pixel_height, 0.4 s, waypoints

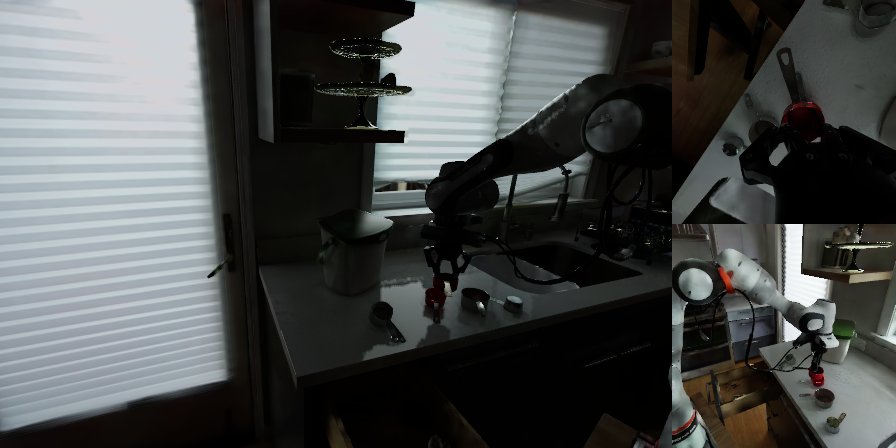R 340 434 892, 3 100 -6, -86 5 51, 41. Camera 537, 1 29 96, 100 -2 0

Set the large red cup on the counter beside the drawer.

R413293060510487497517
